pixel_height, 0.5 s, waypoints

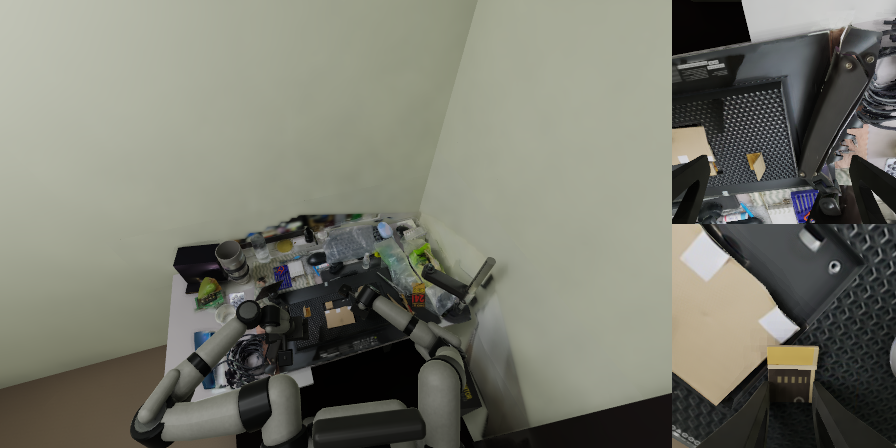R 68 1157 506, -15 98 10, 55 0 83, 26. L -178 997 348, -1 100 4, -100 0 -10, 88. Camera 1222, -2 77 64, 100 2 0

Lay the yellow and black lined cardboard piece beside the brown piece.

R360309087505477492495
